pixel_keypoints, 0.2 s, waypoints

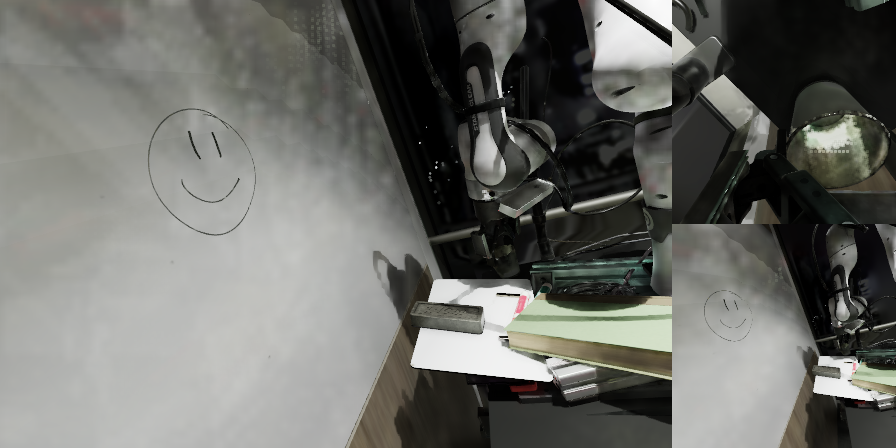R 404 79 818, 32 89 33, -81 44 -39, 68. Camera 419, -39 -90 -18

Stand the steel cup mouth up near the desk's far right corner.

R657485491671545482659559501
